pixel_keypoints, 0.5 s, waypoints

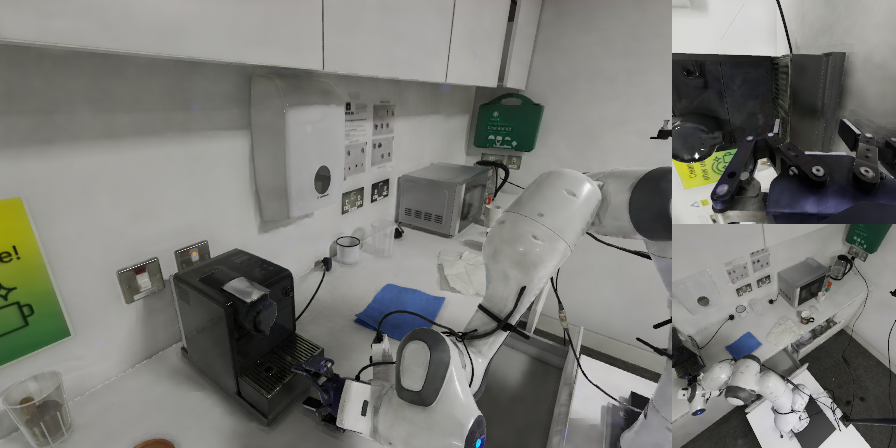R -70 322 651, -75 10 66, 27 95 16, 77. Camera 590, 0 -93 -36

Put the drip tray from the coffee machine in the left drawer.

R506755519456702517468764517
